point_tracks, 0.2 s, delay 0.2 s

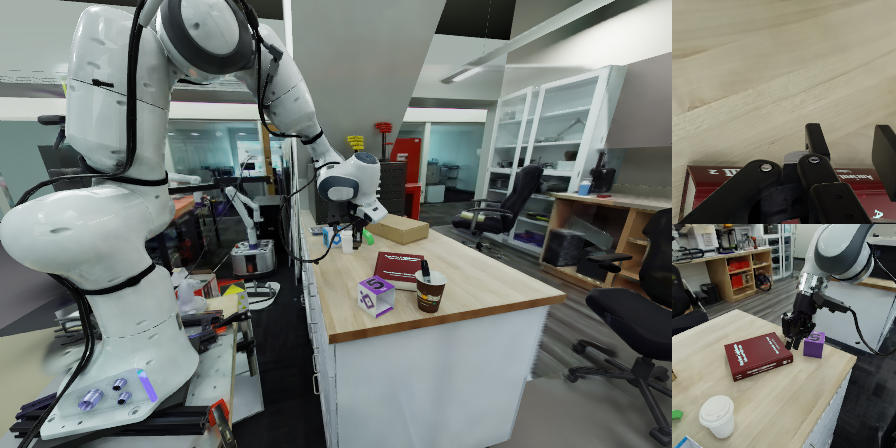R 73 73 832, -4 74 68, 5 -67 74, 30. Camera 455, -2 -96 -28
0: (358.8, 219.5, 0.751)
1: (355.6, 248.6, 0.813)
2: (355.3, 238.7, 0.850)

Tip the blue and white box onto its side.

0: (348.6, 215.3, 0.799)
1: (348.1, 244.2, 0.855)
2: (350.0, 235.6, 0.893)
